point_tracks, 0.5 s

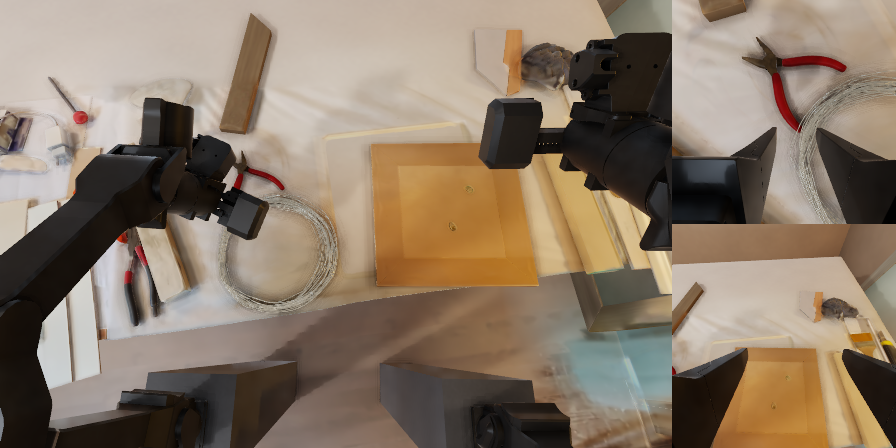R 234 -119 408, 1 -51 86, 100 -1 -1, 86. L -183 -38 622, 15 1 99, 91 40 -14, 36. Camera 626, 0 -33 -95
0: (621.2, 152.6, 0.304)
1: (500.8, 116.0, 0.409)
2: (598.1, 114.7, 0.407)
10: (187.5, 194.9, 0.503)
11: (240.8, 208.0, 0.618)
12: (211.9, 194.9, 0.626)

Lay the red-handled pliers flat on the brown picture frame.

0: (621.2, 152.6, 0.304)
1: (500.8, 115.8, 0.408)
2: (598.2, 114.5, 0.407)
10: (199.9, 165.4, 0.522)
11: (246.6, 179.5, 0.639)
12: (216.2, 172.2, 0.644)
